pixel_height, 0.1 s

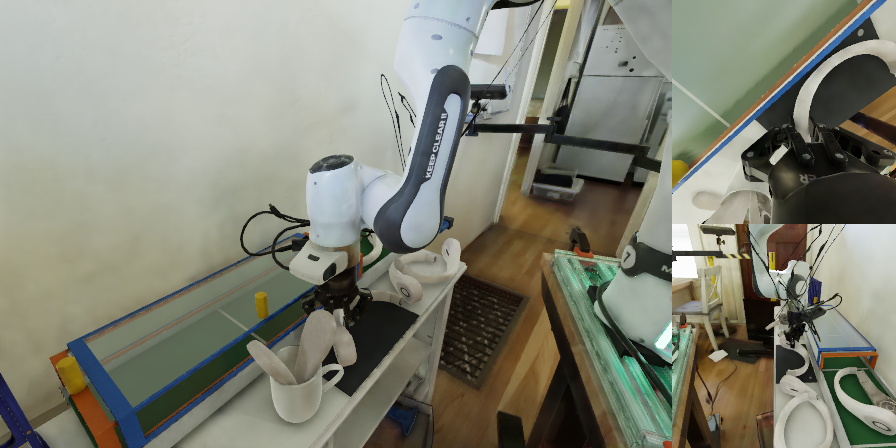R 6 467 505, 3 100 0, 98 -3 17, 29. Camera 514, 0 42 91, 100 0 0

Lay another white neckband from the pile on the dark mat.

R334333043499499503471
